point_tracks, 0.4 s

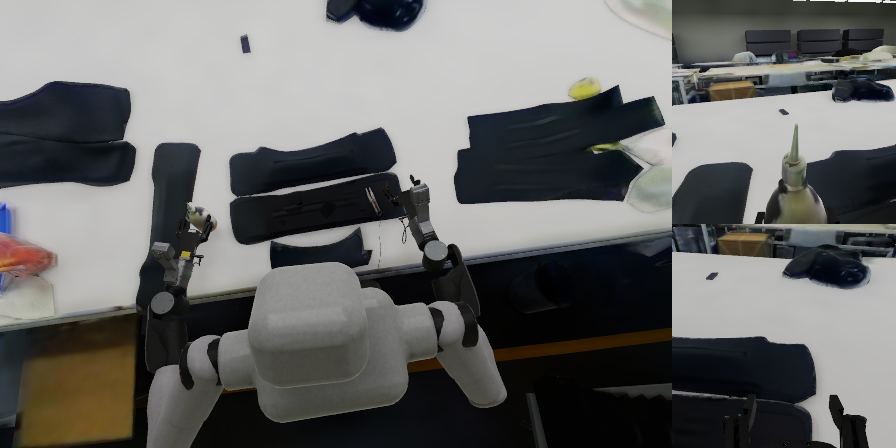R 190 -122 1093, -26 -80 55, 96 -27 7, 69. L -412 -17 1094, 12 -90 43, 99 11 -3, 60. Camera 1182, -1 -27 -96
0: (415.3, 214.6, 1.027)
1: (385.7, 186.9, 1.090)
2: (414.2, 179.0, 1.096)
10: (185.3, 256.1, 1.042)
11: (210.4, 219.9, 1.092)
12: (184.0, 216.9, 1.095)

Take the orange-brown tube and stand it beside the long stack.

0: (415.2, 214.6, 1.028)
1: (385.5, 186.9, 1.090)
2: (414.4, 179.0, 1.096)
10: (189.4, 259.0, 1.088)
11: (206.8, 223.4, 1.139)
12: (194.3, 222.0, 1.141)
